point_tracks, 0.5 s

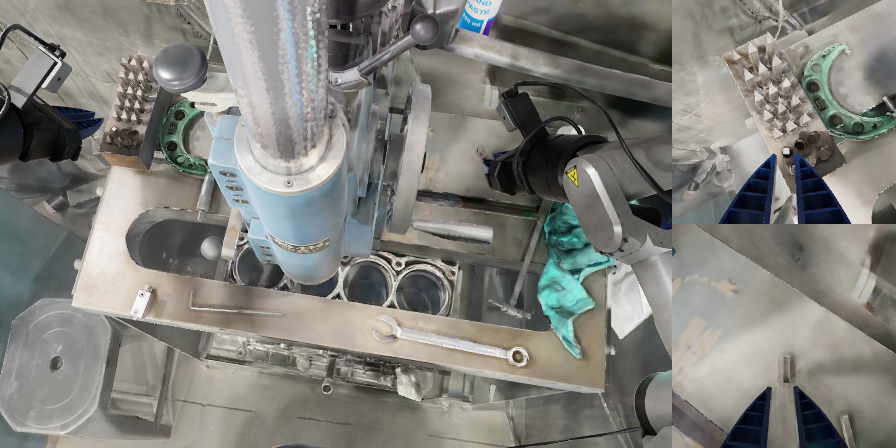R 254 -100 922, -25 -18 95, 89 -44 15, 16. L -364 -153 853, 38 -24 89, 80 57 -18, 13. Camera 878, 0 -31 -95
0: (537.9, 168.3, 0.808)
1: (484.3, 166.3, 0.919)
2: (503.4, 156.8, 0.925)
10: (21.0, 128.4, 0.745)
11: (99.2, 126.8, 0.850)
12: (83.0, 114.8, 0.856)

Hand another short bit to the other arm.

0: (537.5, 166.2, 0.809)
1: (485.0, 164.3, 0.921)
2: (504.0, 154.9, 0.926)
10: (20.9, 128.2, 0.745)
11: (99.0, 126.6, 0.850)
12: (83.0, 114.8, 0.856)
